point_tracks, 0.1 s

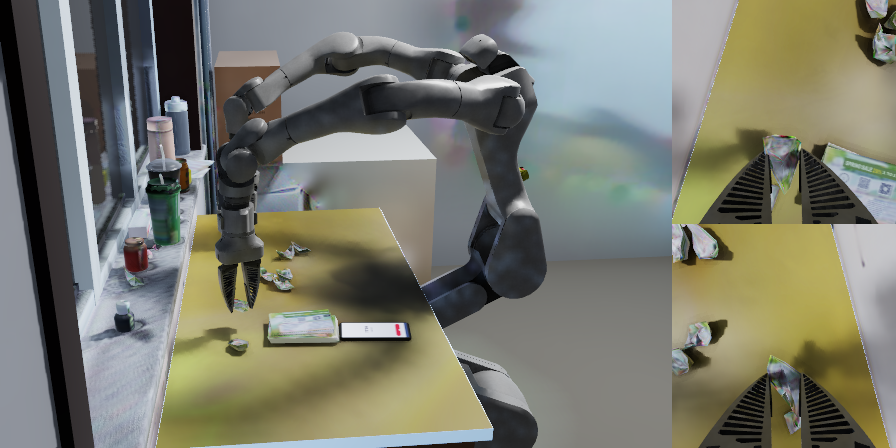R -273 0 2160, -1 96 29, -99 -6 14, 37. L -216 179 1689, -2 92 38, 90 -15 41, 38. Camera 811, 0 -94 -34
0: (240.3, 183.4, 2.125)
1: (251.0, 224.4, 2.156)
2: (231.8, 223.3, 2.164)
10: (238.8, 254.8, 1.643)
11: (252.4, 300.8, 1.701)
12: (228.0, 305.7, 1.677)

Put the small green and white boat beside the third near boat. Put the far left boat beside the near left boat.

0: (240.2, 185.4, 2.129)
1: (250.7, 226.5, 2.159)
2: (231.7, 225.1, 2.168)
10: (238.4, 256.0, 1.645)
11: (251.9, 301.8, 1.703)
12: (227.9, 306.8, 1.679)
